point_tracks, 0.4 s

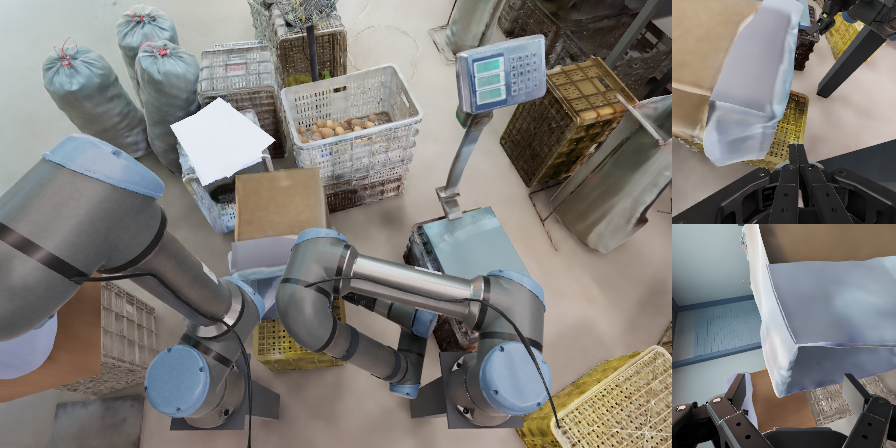R -23 145 1115, -82 -34 47, 12 69 72, 88. L -384 127 1020, 65 37 66, 28 70 -66, 2. Camera 1733, -2 -47 -88
0: (363.5, 291.9, 1.059)
1: (325.3, 262.9, 1.076)
2: (330.6, 285.1, 1.153)
10: (145.8, 258.1, 0.941)
11: (190.4, 275.5, 1.013)
12: (190.2, 269.0, 1.027)

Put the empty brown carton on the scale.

0: (355.9, 298.1, 1.062)
1: (318.5, 268.1, 1.066)
2: (322.6, 286.6, 1.152)
10: (142.6, 257.6, 0.925)
11: (188.1, 274.5, 1.000)
12: (187.9, 268.0, 1.013)
